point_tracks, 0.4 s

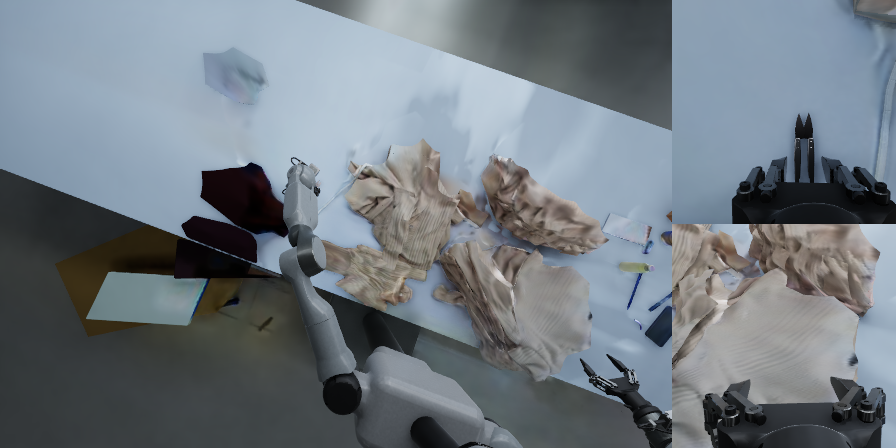R 853 442 1025, -9 -50 86, 99 -16 1, 89. L -103 -152 1375, 7 -1 100, 80 60 -5, 41. Camera 1385, -1 -8 -100
0: (627.3, 393.4, 0.922)
1: (578.5, 360.7, 1.024)
2: (610.9, 355.3, 1.025)
10: (308.4, 186.7, 1.255)
11: (318.2, 193.7, 1.373)
12: (307.3, 185.5, 1.376)

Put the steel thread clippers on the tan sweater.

10: (307.8, 187.5, 1.264)
11: (317.5, 194.5, 1.382)
12: (306.7, 186.4, 1.385)
